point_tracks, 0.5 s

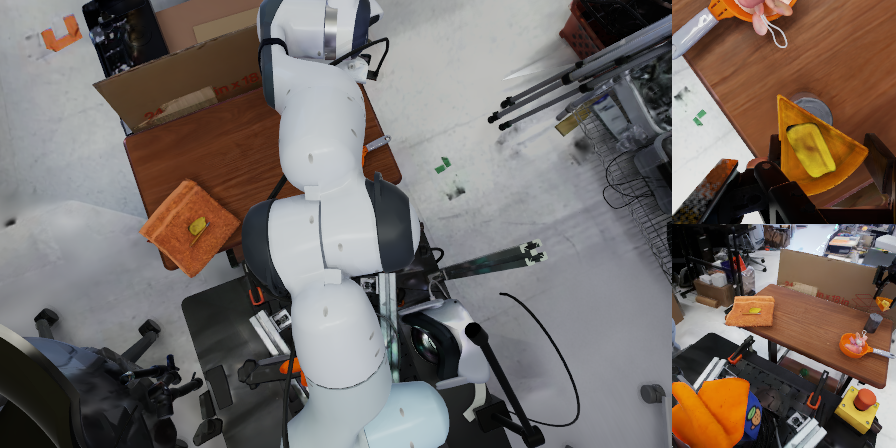R 1 -317 1103, -1 32 95, -98 -19 5, 58. Camera 1154, 0 -17 -99
0: (336.8, 46.2, 0.989)
1: (353.4, 85.0, 1.101)
2: (319.1, 78.9, 1.105)

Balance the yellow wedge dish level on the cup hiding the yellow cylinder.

0: (336.7, 48.5, 1.004)
1: (343.0, 85.3, 1.116)
2: (326.6, 82.2, 1.117)
